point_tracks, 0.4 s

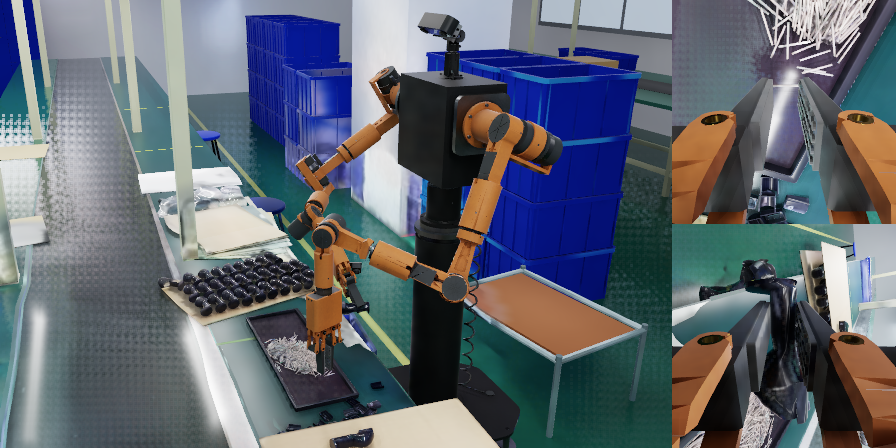R 59 205 1755, 37 72 -59, -5 -61 -79, 16. L -26 334 1623, 0 94 35, 73 -24 64, 17. Camera 915, 0 -94 -34
0: (341.6, 268.5, 1.826)
1: (359.2, 307.9, 1.770)
2: (358.9, 300.4, 1.741)
10: (324.4, 319.9, 1.581)
11: (330.6, 362.2, 1.635)
12: (319.0, 368.0, 1.611)

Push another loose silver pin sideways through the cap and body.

0: (341.4, 269.1, 1.828)
1: (358.8, 306.8, 1.765)
2: (358.7, 302.7, 1.750)
10: (321.6, 324.6, 1.539)
11: (321.7, 367.7, 1.593)
12: (316.5, 374.8, 1.563)
